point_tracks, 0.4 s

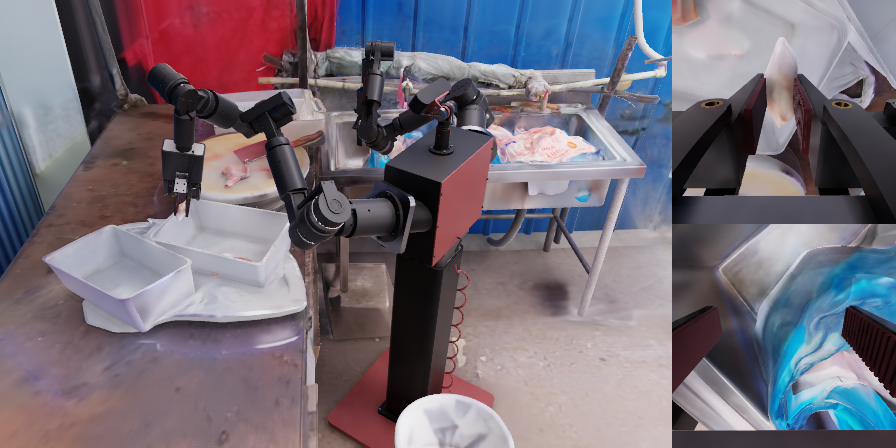R 118 -321 2298, 1 84 55, 56 -46 69, 86. L -395 -37 1516, -21 64 74, -98 -12 -18, 19. Camera 1002, 0 -83 -56
0: (367.1, 112.3, 2.232)
1: (359.1, 146.3, 2.261)
2: (373.4, 136.5, 2.334)
10: (182.9, 176.7, 1.427)
11: (174.1, 208.5, 1.512)
12: (189.7, 210.4, 1.519)

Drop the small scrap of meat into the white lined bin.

10: (183.5, 164.0, 1.347)
11: (166.1, 198.5, 1.419)
12: (174.4, 200.7, 1.426)
